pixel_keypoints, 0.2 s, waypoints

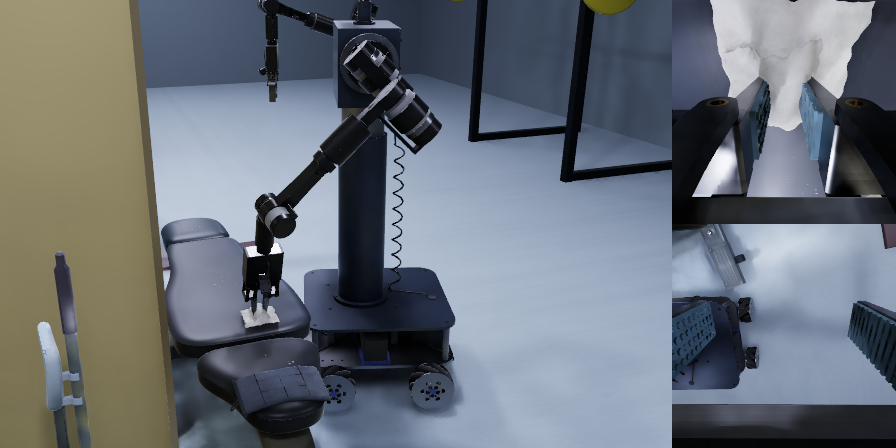R -239 -474 2705, -1 94 34, -2 -34 94, 84. L -202 221 1865, -12 77 63, -94 12 -33, 20. Base. Camera 888, 0 -94 -34

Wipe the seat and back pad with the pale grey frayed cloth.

R437268500437319500439312500 L433566524425617523436613522 B500500500
